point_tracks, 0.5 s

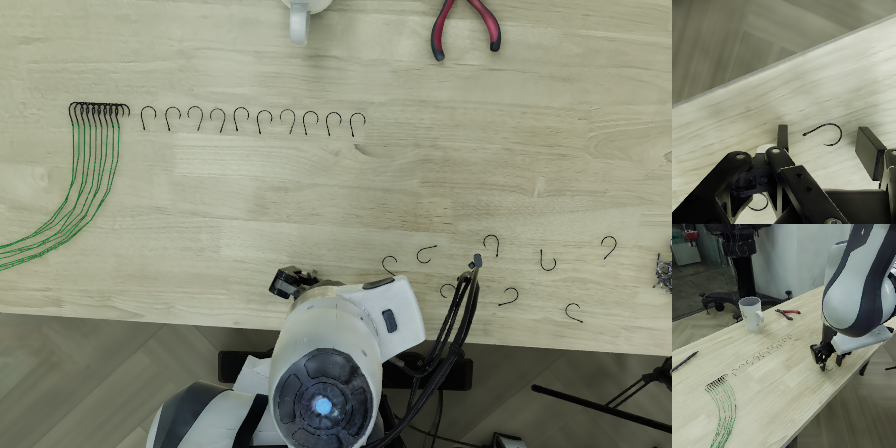R -4 81 759, 1 -12 99, -89 -44 -4, 54. Camera 751, -2 15 -99
0: (330.7, 315.6, 0.640)
1: (359.3, 302.9, 0.761)
2: (305.6, 276.5, 0.757)

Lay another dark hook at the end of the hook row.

0: (328.7, 320.5, 0.641)
1: (358.9, 303.5, 0.761)
2: (304.2, 278.9, 0.758)
